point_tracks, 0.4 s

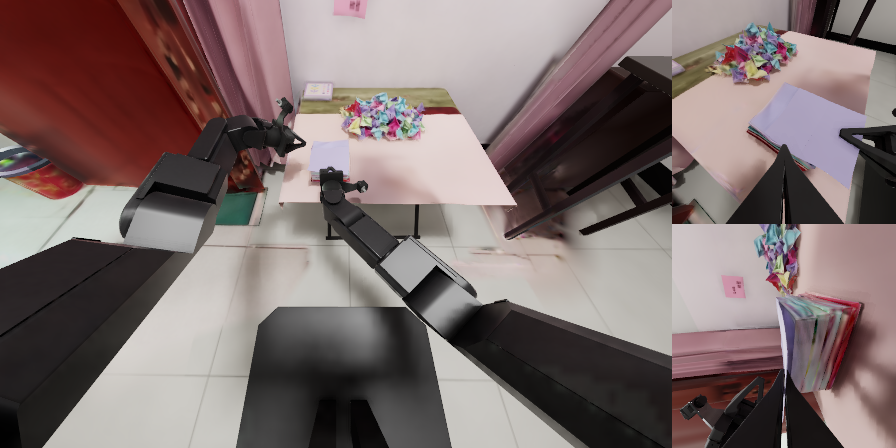R -18 -176 608, -7 -78 62, -2 62 78, 1. L -107 -259 605, 73 -10 67, 51 74 -44, 0. Base. Camera 526, 0 -50 -86
0: (332.4, 194.9, 0.534)
1: (330.3, 166.7, 0.600)
2: (330.4, 172.2, 0.616)
10: (266.1, 135.6, 0.524)
11: (304.0, 145.2, 0.601)
12: (301.3, 141.8, 0.610)
base: (0.000, 0.000, 0.000)

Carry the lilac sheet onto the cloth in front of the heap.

0: (332.4, 193.4, 0.532)
1: (330.3, 165.1, 0.598)
2: (330.4, 170.4, 0.613)
10: (266.0, 135.6, 0.525)
11: (303.9, 145.2, 0.601)
12: (301.2, 141.8, 0.610)
